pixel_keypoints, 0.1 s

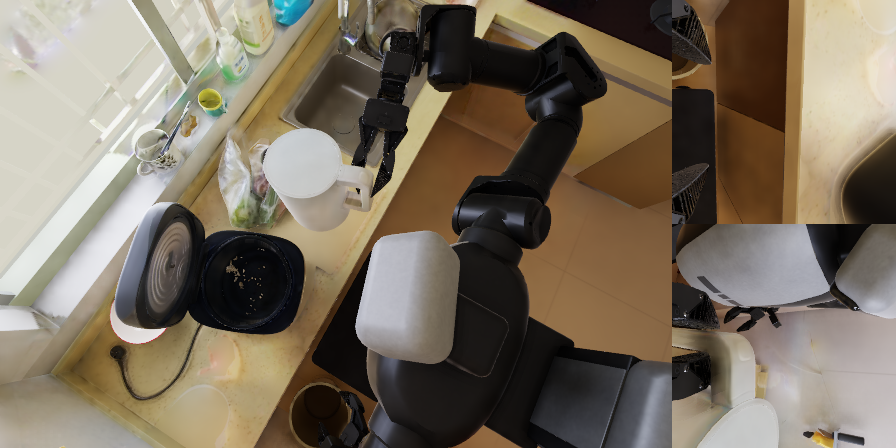R 58 -65 641, -24 96 12, -96 -25 8, 21. L -19 506 931, -45 -20 87, 55 -83 9, 92. Camera 1050, 0 -26 -97

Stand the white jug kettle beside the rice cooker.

R539362485528457490519454487 L514818500504744500482796500
